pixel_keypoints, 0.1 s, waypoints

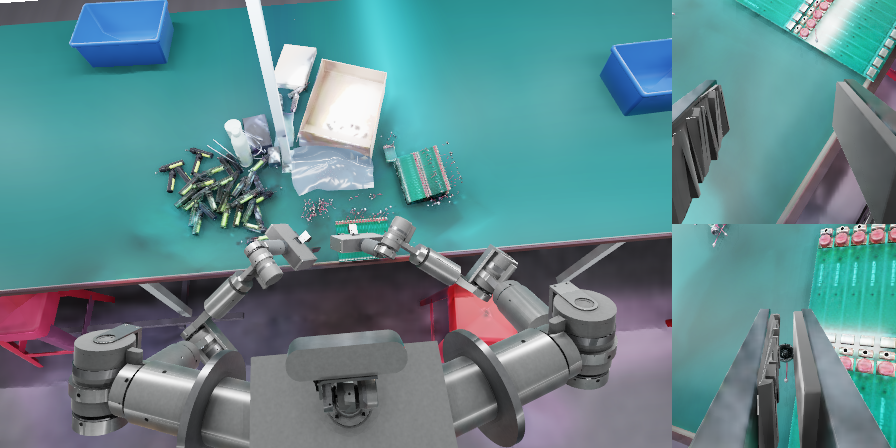R 20 45 1452, -43 -13 89, 90 -5 43, 6. L -81 71 1405, 50 -1 86, 63 68 -36, 42. Camera 1381, -2 -46 -89

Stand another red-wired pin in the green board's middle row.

R523529499511512504516511499 L456533500483542498470519501
